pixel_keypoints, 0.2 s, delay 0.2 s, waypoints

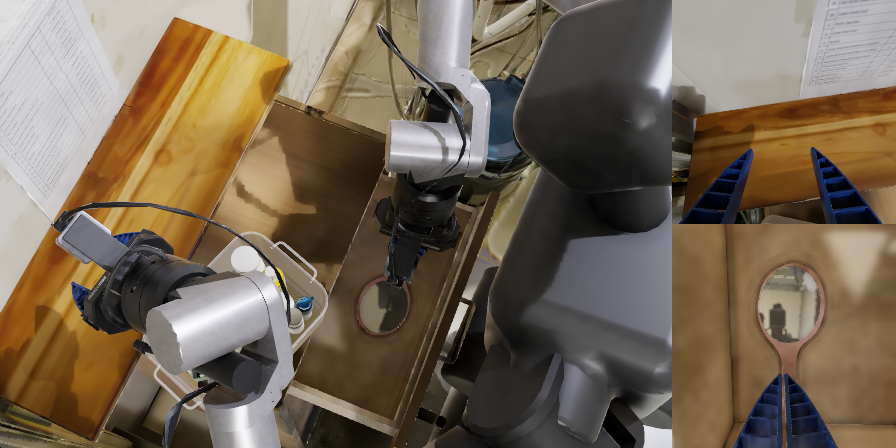R 110 47 1283, -7 52 85, -94 -32 12, 2. L -287 52 1005, -64 -15 75, 52 -81 28, 58. Camera 1112, 0 -33 -95

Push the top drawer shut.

R594447466586524465574519465 L311596490290539498255615499
